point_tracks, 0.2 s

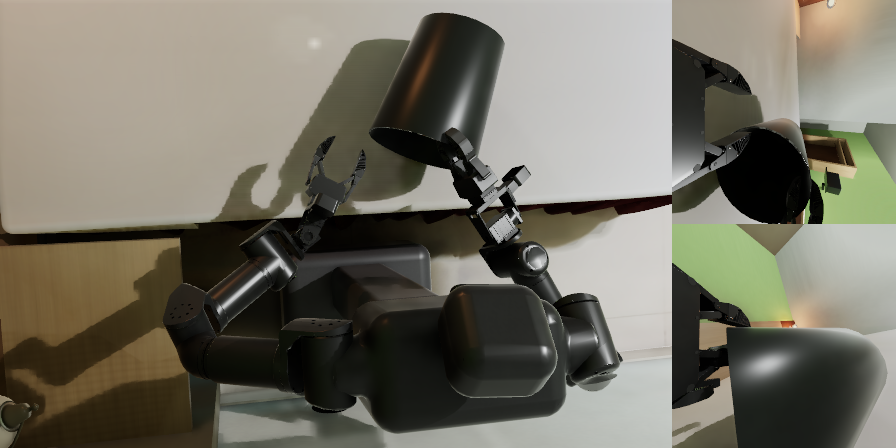R 239 -189 1349, -54 -83 -16, -39 8 92, 27. L 26 -179 1424, 41 -90 18, 89 43 15, 67. Camera 2147, 16 7 -99
0: (475.2, 182.9, 1.369)
1: (453.3, 133.9, 1.328)
2: (441.2, 138.4, 1.371)
10: (325.8, 191.8, 1.403)
11: (364.5, 153.5, 1.430)
12: (330.7, 136.2, 1.418)

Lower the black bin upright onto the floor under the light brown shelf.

0: (474.9, 185.9, 1.367)
1: (456.4, 135.9, 1.313)
2: (437.9, 142.2, 1.379)
10: (340.0, 190.7, 1.411)
11: (377.2, 152.1, 1.438)
12: (345.8, 135.8, 1.426)
